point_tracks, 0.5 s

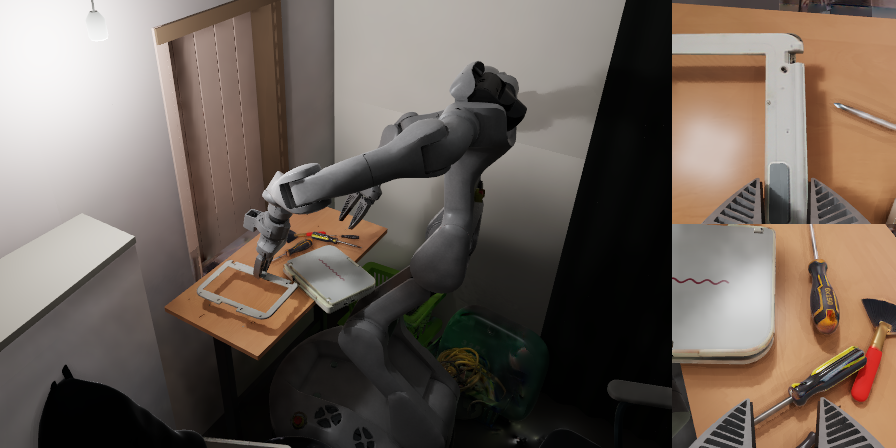R 39 -9 2167, -48 84 28, -58 -53 61, 45. L -234 148 1956, -28 70 66, 47 -50 72, 31. Camera 1308, 0 -83 -56
0: (364.3, 191.9, 2.134)
1: (352.9, 226.4, 2.147)
2: (341.9, 216.4, 2.187)
10: (269.0, 245.3, 1.876)
11: (265.7, 266.8, 1.974)
12: (256.5, 275.9, 1.937)

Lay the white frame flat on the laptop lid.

0: (364.3, 191.9, 2.134)
1: (353.1, 226.5, 2.146)
2: (341.7, 216.3, 2.187)
10: (349.9, 225.6, 1.958)
11: (344.1, 247.8, 2.052)
12: (339.4, 250.1, 2.042)
